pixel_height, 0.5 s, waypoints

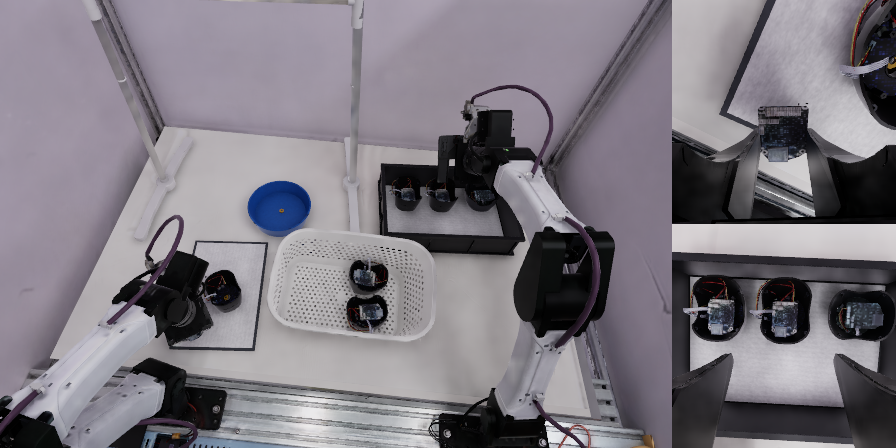R 304 709 628, -2 70 72, 100 0 2, 78. L -274 831 299, -18 93 33, 89 1 46, 35. Camera 874, 2 83 56, 100 -3 0

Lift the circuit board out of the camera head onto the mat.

R459174165500500500499 L195332027500501499488
